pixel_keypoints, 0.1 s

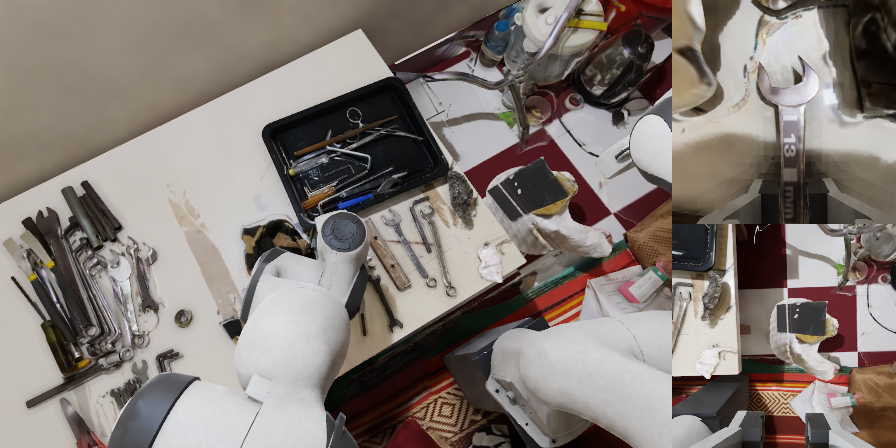R 487 -109 786, 0 31 95, 89 -43 14, 23. L 13 97 1013, 0 30 95, -28 -92 29, 13. Camera 1015, 0 -30 -95

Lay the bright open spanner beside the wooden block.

R847342500787409500810391500 L507550499505564498508578501
